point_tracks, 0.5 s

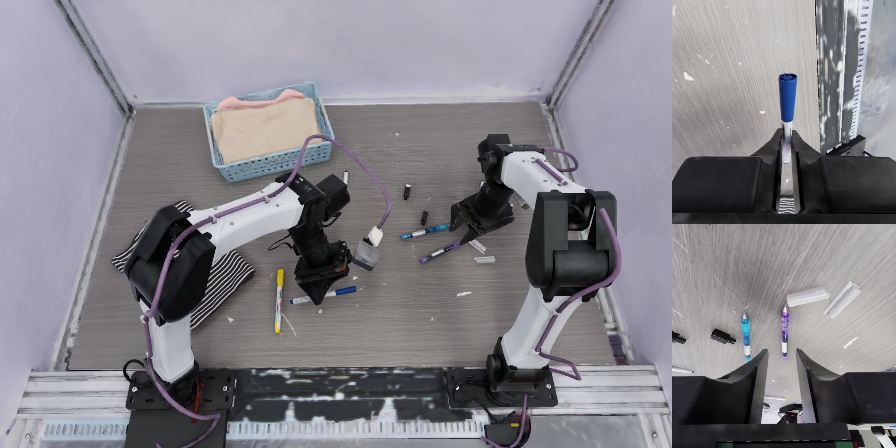R 273 21 1010, -3 48 88, 45 79 -42, 34. L -29 141 907, 38 80 46, -15 55 -82, 9. Camera 949, -2 -49 -87
0: (477.2, 205.3, 0.905)
1: (454.0, 224.0, 1.021)
2: (468.0, 243.8, 0.998)
10: (295.3, 248.4, 0.851)
11: (319.6, 301.1, 0.895)
12: (322.3, 291.1, 0.919)

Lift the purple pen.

0: (478.5, 206.9, 0.911)
1: (457.2, 226.3, 1.028)
2: (471.7, 246.0, 1.003)
10: (292.7, 251.1, 0.848)
11: (308.0, 297.3, 0.917)
12: (313.5, 289.9, 0.928)
